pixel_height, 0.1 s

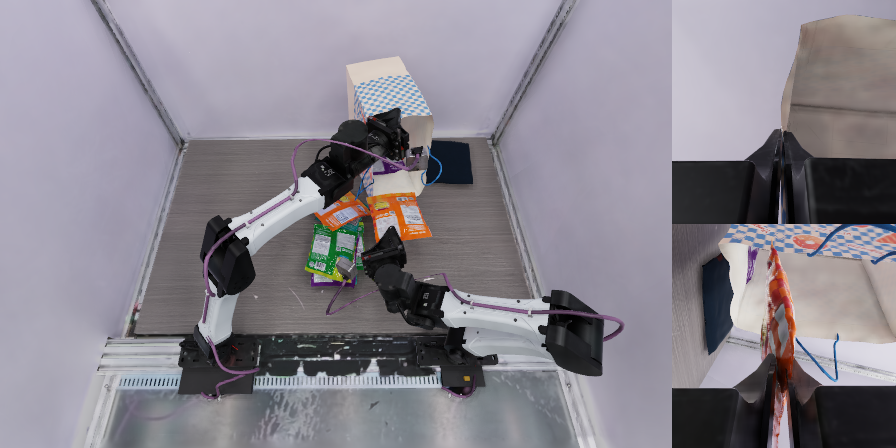R 119 759 411, -20 18 96, -17 -97 15, 7. L 130 571 616, 74 -4 67, 15 98 -11, 3. Camera 972, -2 87 50, 100 2 0

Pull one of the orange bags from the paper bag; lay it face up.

R394237204499501500493 L397116396500499503497
